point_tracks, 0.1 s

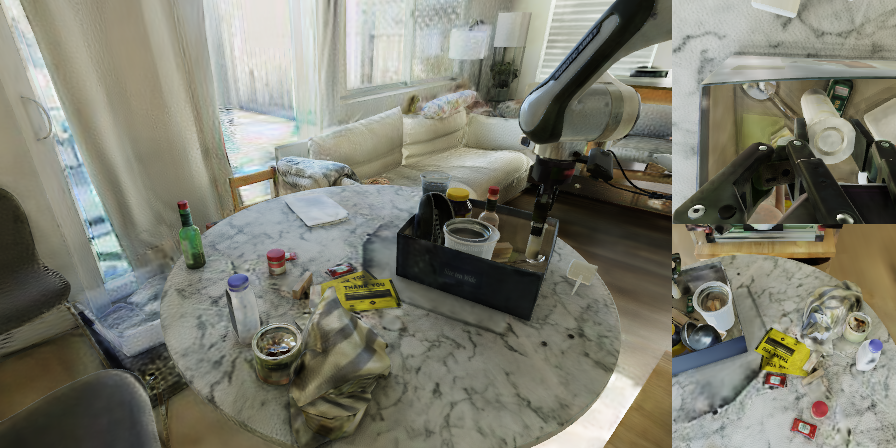R 454 8 846, 2 89 45, -56 38 -74, 35. Camera 526, -2 -89 -46
0: (551.2, 177.0, 0.792)
1: (540.2, 223.0, 0.866)
2: (536.2, 232.6, 0.826)

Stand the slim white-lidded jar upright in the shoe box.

0: (549.9, 181.8, 0.802)
1: (537.7, 229.7, 0.865)
2: (536.2, 233.2, 0.850)
